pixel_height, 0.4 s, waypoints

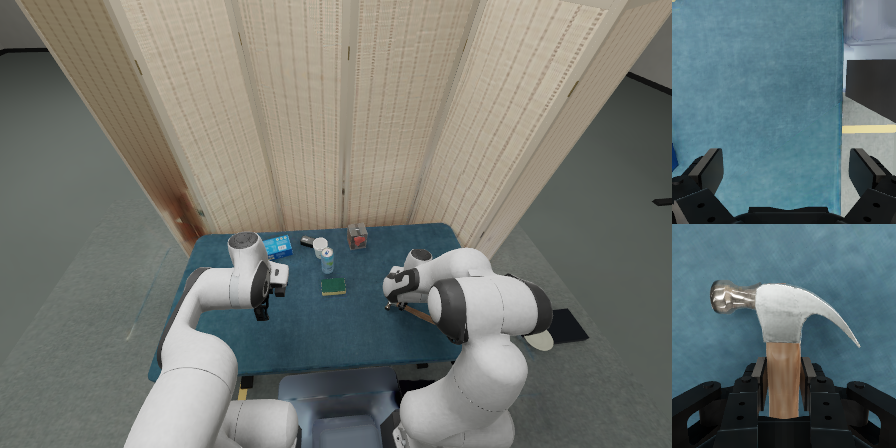R 293 1079 530, -2 100 -8, 50 8 86, 22. L -217 831 406, 0 100 -2, 2 -2 -100, 85. Camera 1128, 1 73 68, 100 -1 0

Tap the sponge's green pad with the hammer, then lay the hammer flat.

R406309028496500506478
